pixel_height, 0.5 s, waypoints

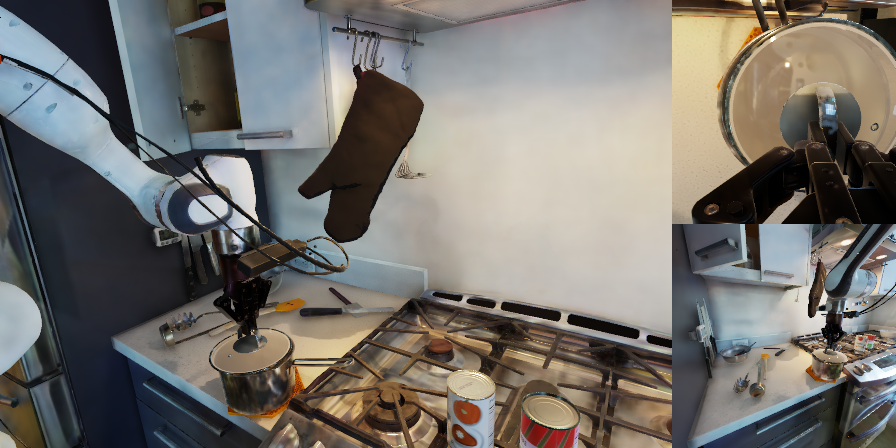R -208 398 738, -1 100 -1, -59 -1 -80, 13. Camera 568, -2 26 97, 100 8 0

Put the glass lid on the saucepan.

R252325170500502500487
